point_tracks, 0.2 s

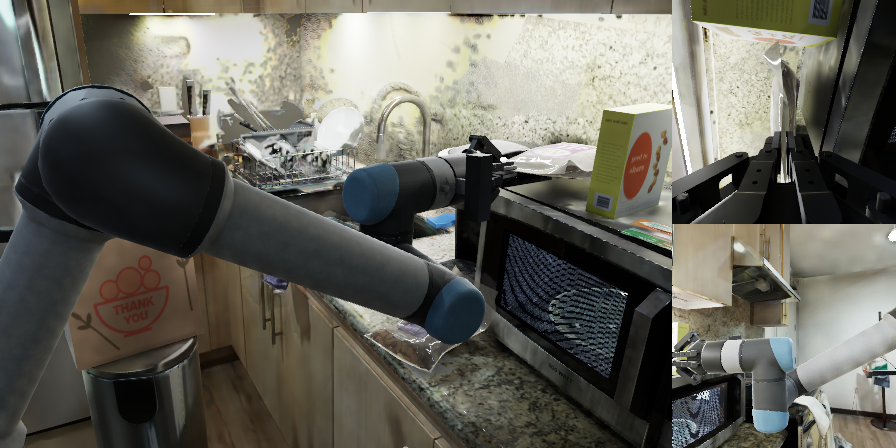R 270 -85 886, 80 -16 57, 2 97 25, 4. Camera 580, 0 -93 -36
0: (453.5, 179.8, 0.818)
1: (505.0, 163.5, 0.883)
2: (504.2, 178.6, 0.889)

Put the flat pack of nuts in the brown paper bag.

0: (452.9, 177.2, 0.814)
1: (504.7, 162.3, 0.880)
2: (504.0, 174.8, 0.885)
